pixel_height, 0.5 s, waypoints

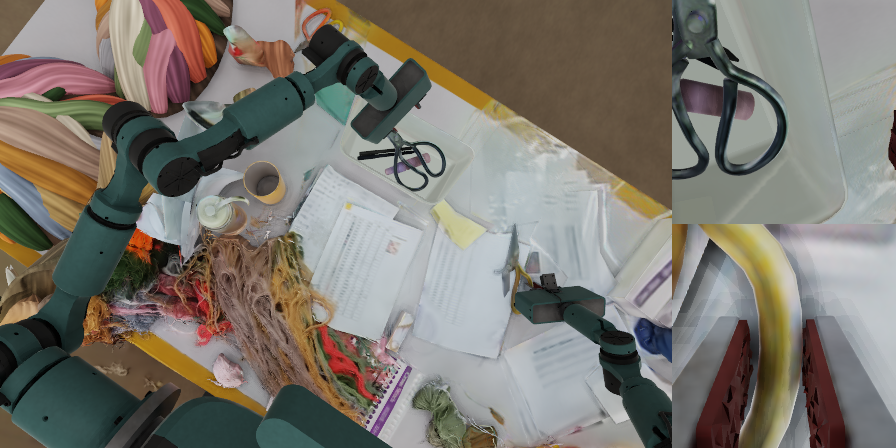R 472 957 -51, -3 96 28, 100 0 10, 13. L 142 791 310, 38 92 14, 67 -38 64, 59. Camera 972, 0 99 11, 100 0 0

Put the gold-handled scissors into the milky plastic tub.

R539287044500500500487 L404117181500500500499
